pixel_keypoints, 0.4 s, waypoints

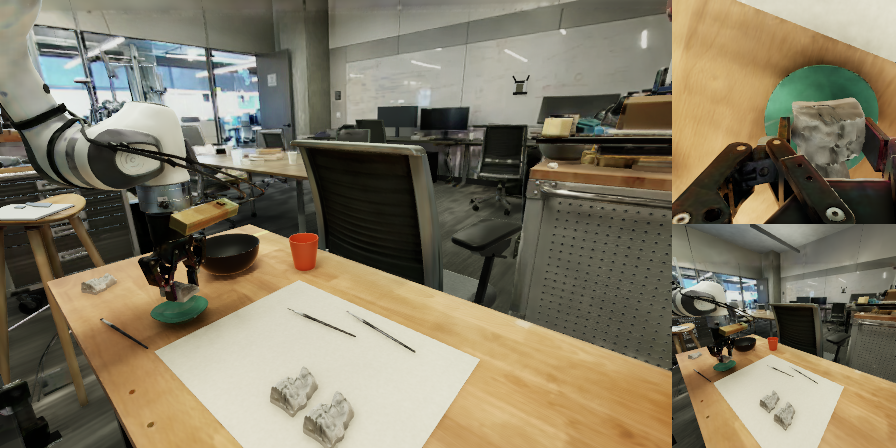R -306 130 663, 2 95 32, -36 30 -88, 49. Camera 387, -2 -95 -31

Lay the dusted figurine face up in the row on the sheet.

R351520461368603432353612492
